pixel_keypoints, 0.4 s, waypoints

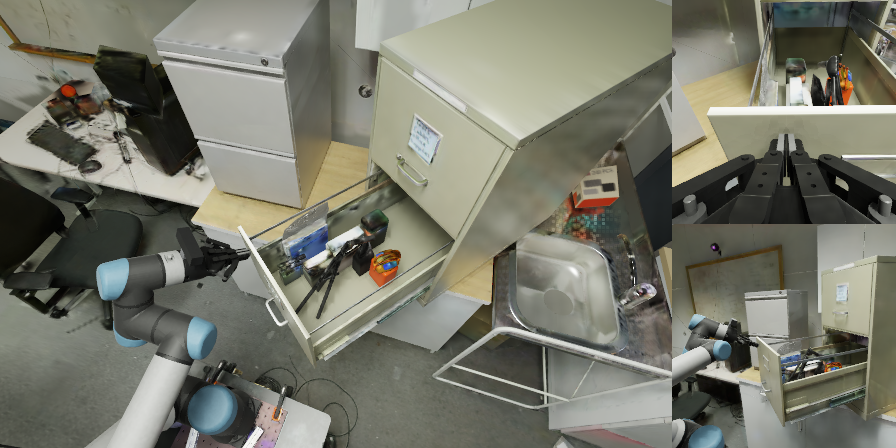R -239 78 853, 72 -12 68, 56 68 -47, 1. Camera 1150, 0 -57 -82

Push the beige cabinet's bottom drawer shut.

R372550510416535508419541512
